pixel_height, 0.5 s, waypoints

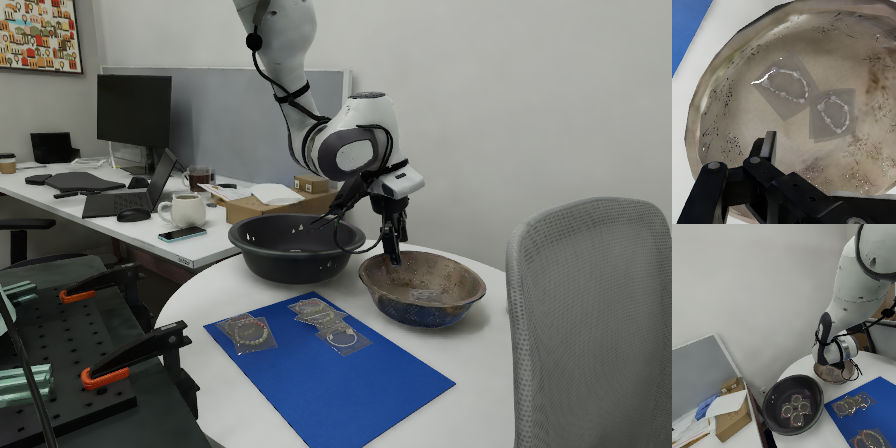R 155 315 814, 29 94 19, 27 -27 93, 88. Camera 447, 2 30 95, 100 -5 0

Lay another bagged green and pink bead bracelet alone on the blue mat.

R321278108493549527501
